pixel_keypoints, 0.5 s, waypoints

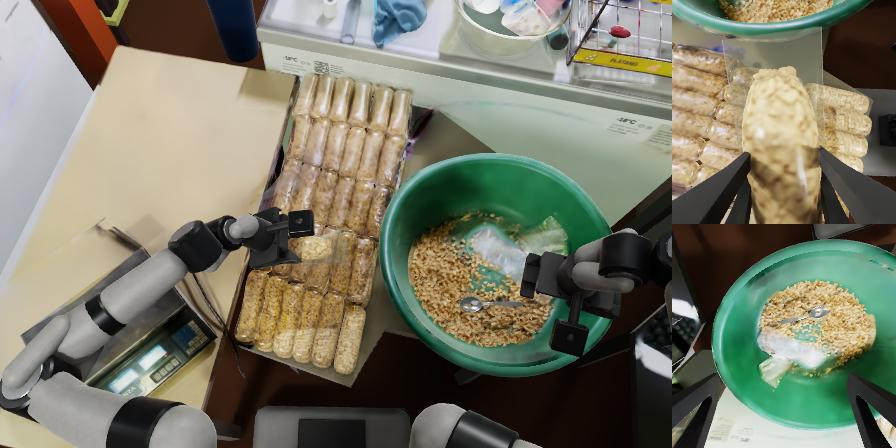R 354 118 838, 9 42 90, -95 -24 21, 90. L -76 50 1004, 58 30 75, 4 92 -40, 40. Camera 1216, -2 -40 -92

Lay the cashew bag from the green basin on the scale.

R746572500 L317568534368589545365563534
